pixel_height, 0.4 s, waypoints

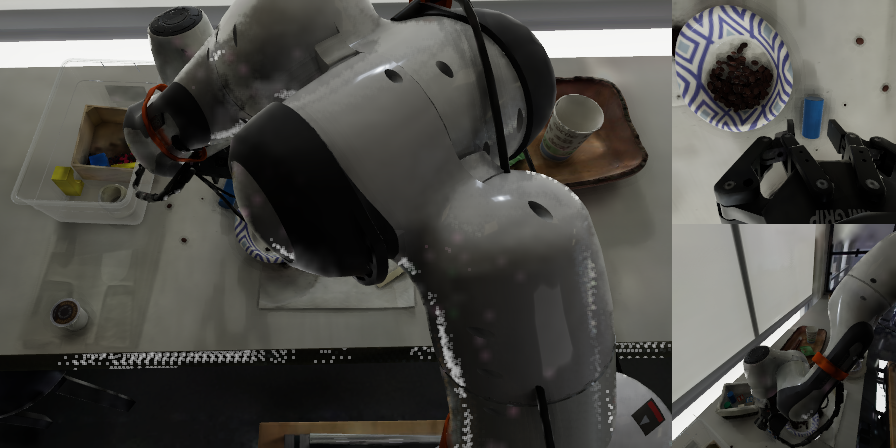R -200 792 504, 1 100 -3, -98 1 18, 44. Camera 870, -1 89 46, 100 1 0

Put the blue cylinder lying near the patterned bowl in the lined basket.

R225181055503503500499
